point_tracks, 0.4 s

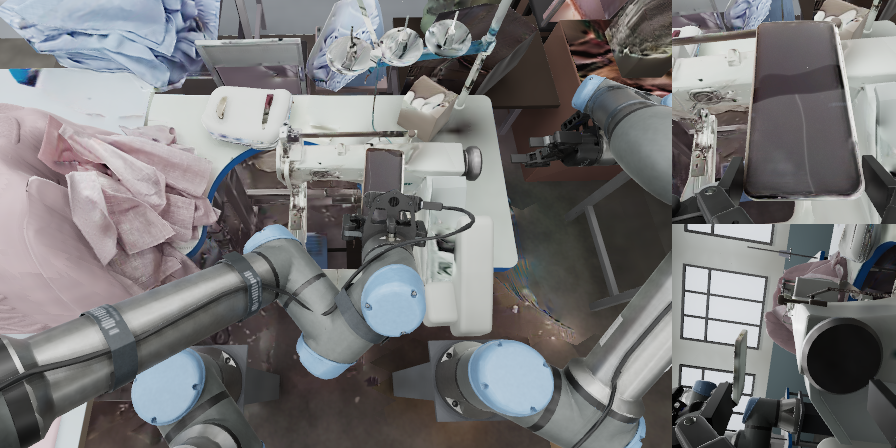R 425 -169 911, -100 2 -1, -1 23 97, 87. L 86 -16 745, 6 -37 93, 100 9 -3, 79. Camera 997, 0 -39 -92
0: (570.6, 150.4, 0.912)
1: (530.5, 141.2, 0.858)
2: (509.1, 160.1, 0.963)
10: (385.0, 241.4, 0.634)
11: (407.2, 217.8, 0.744)
12: (355.3, 213.3, 0.746)

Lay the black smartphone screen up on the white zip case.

0: (570.5, 150.4, 0.912)
1: (530.4, 141.1, 0.858)
2: (509.0, 160.1, 0.963)
10: (340.0, 194.5, 0.600)
11: (360.0, 175.6, 0.710)
12: (327.7, 172.6, 0.712)
